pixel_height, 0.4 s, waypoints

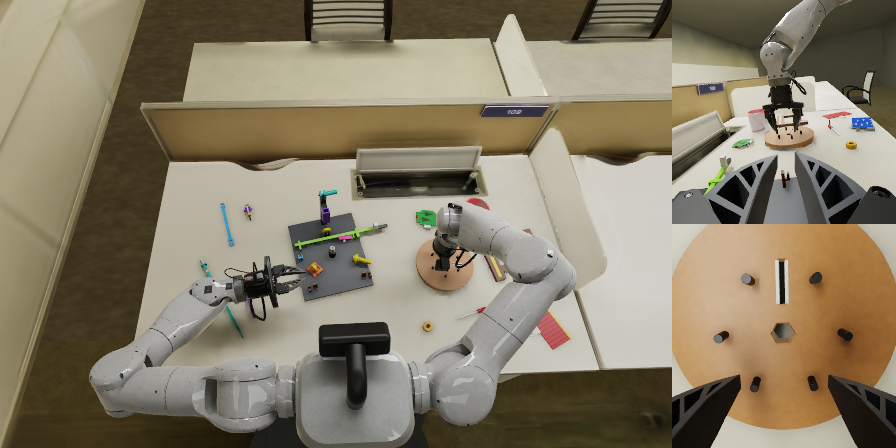R 338 1219 551, 0 100 0, -11 0 -99, 67. L -84 1095 439, 97 2 23, 23 11 -97, 23. Camera 1272, 1 87 48, 100 -1 0

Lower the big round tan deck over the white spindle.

R434260034499498500501 L302276177499500500501
